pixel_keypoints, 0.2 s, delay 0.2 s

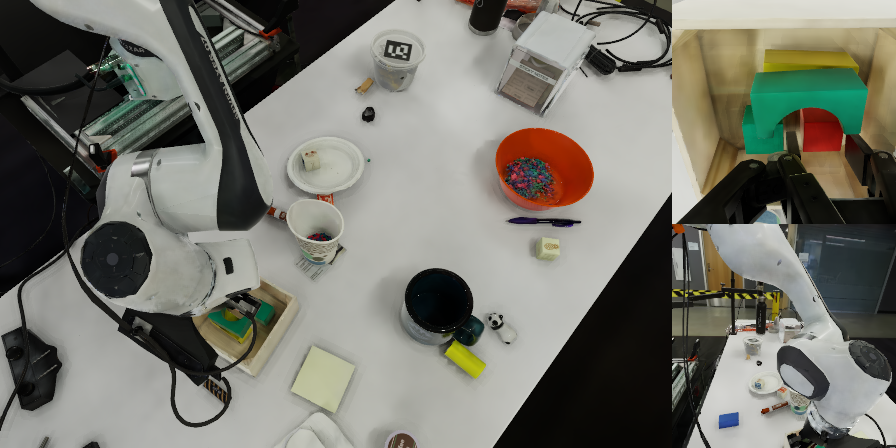R -161 117 752, 13 25 96, -87 -44 23, 38. Camera 764, -1 -47 -88

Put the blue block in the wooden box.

R374590501416615501389593500
